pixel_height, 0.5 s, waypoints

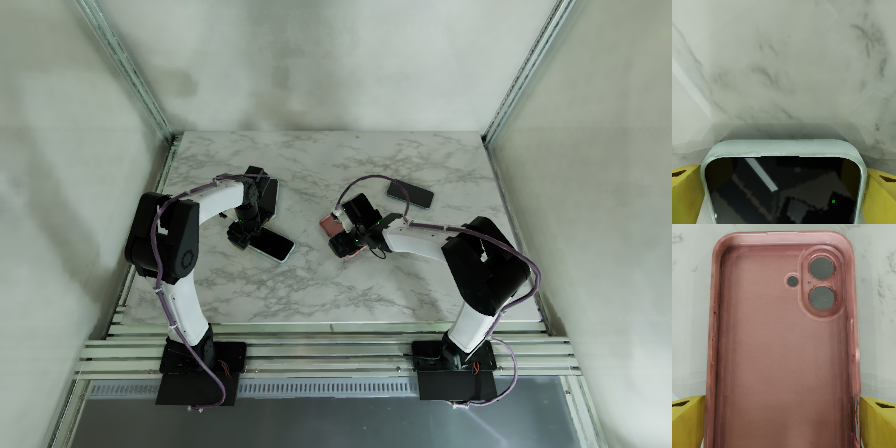R 40 817 429, -32 86 39, 78 0 63, 75. L -241 837 450, -11 99 4, 51 2 86, 76. Camera 851, 1 87 50, 100 -1 0

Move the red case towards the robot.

R347240016500500499493 L253233020499500500489
